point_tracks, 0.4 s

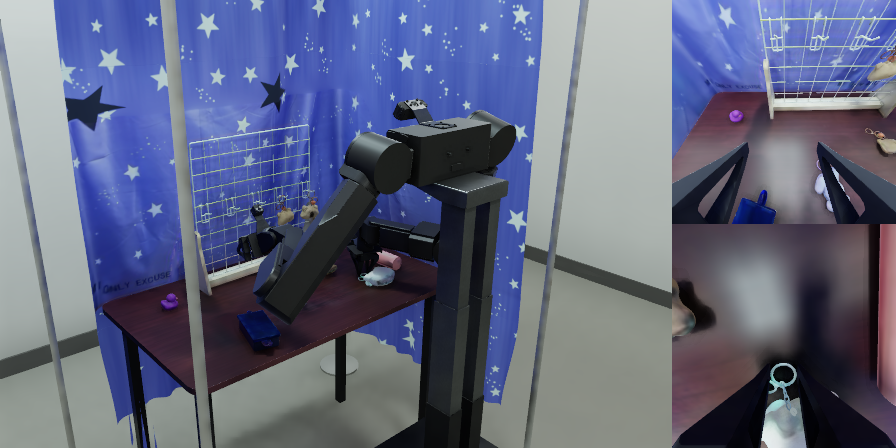R 91 160 2088, -5 90 43, 91 -14 40, 30. L -241 67 1779, -57 20 80, 77 -22 60, 79. Camera 881, 0 -94 -34
0: (365.6, 239.7, 2.036)
1: (356.6, 272.9, 2.078)
2: (369.8, 270.3, 2.098)
10: (272.3, 240.0, 1.684)
11: (266.2, 243.3, 1.809)
12: (236.9, 251.7, 1.749)

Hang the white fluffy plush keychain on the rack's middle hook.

0: (366.1, 240.1, 2.034)
1: (357.7, 273.2, 2.077)
2: (369.4, 270.9, 2.094)
10: (272.4, 239.9, 1.684)
11: (266.4, 243.1, 1.810)
12: (236.7, 251.7, 1.749)
